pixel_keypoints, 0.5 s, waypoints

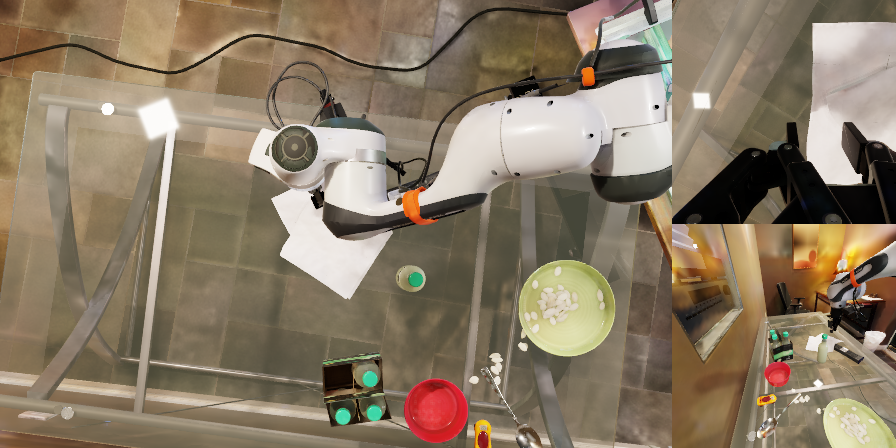R -49 -88 1453, 3 6 100, 41 91 -7, 39. Camera 1508, -1 -5 -100

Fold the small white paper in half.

R468435535464422532478466533
